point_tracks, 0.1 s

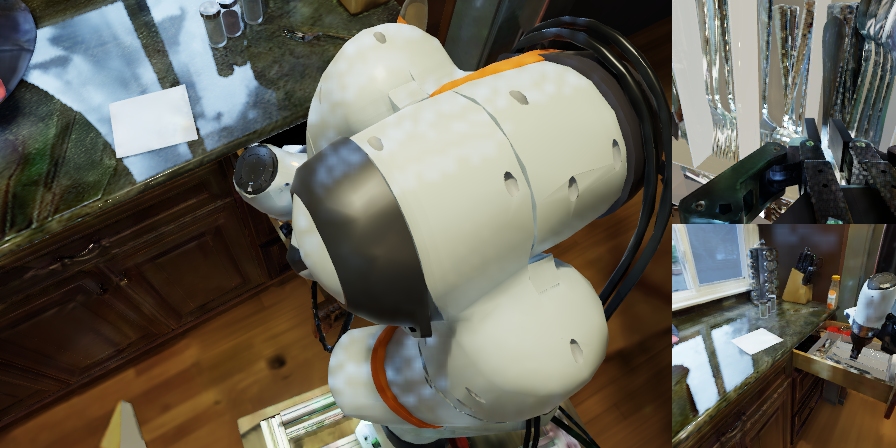R -28 -7 949, 23 19 95, -80 59 7, 15. Camera 780, 1 -45 -89
0: (304.2, 206.9, 0.835)
1: (329.2, 215.2, 0.948)
2: (314.9, 225.8, 0.951)

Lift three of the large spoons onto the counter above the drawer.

0: (301.7, 204.9, 0.840)
1: (326.4, 213.1, 0.954)
2: (311.7, 223.8, 0.956)
